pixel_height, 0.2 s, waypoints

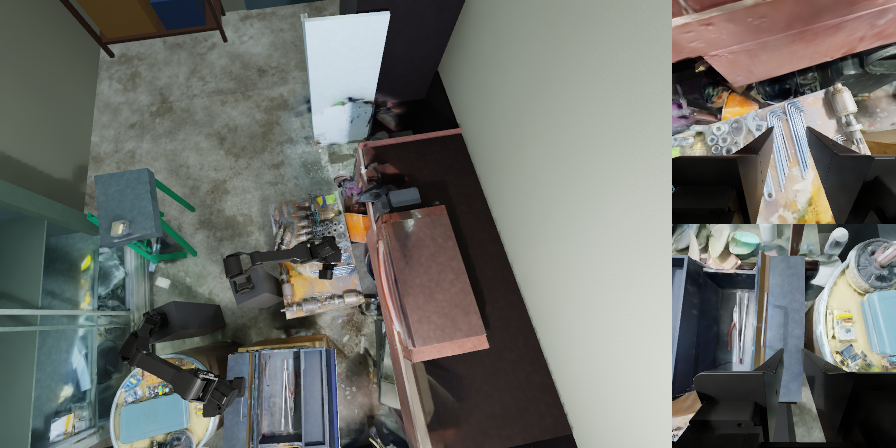R -415 1171 -274, 1 91 -41, -100 -2 -9, 20. L -7 1261 237, 54 84 3, -8 8 -99, 36. Camera 1458, 0 95 31, 100 0 0

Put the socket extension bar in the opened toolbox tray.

R224394287500500500499 L336246178497470497499
